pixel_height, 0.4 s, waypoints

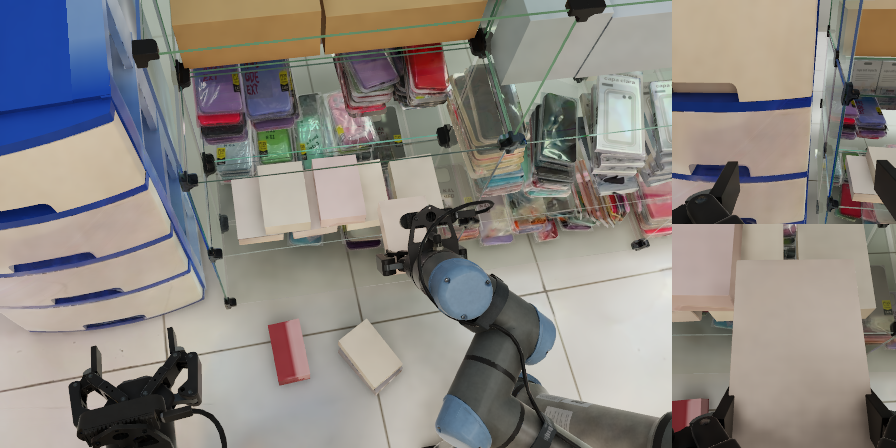R 174 1091 406, -7 86 50, 99 -1 15, 79. L -221 828 187, -24 33 91, 97 0 26, 88. Camera 1527, 3 92 39, 100 -4 0

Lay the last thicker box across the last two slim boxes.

R412246443500500500490 L134340699
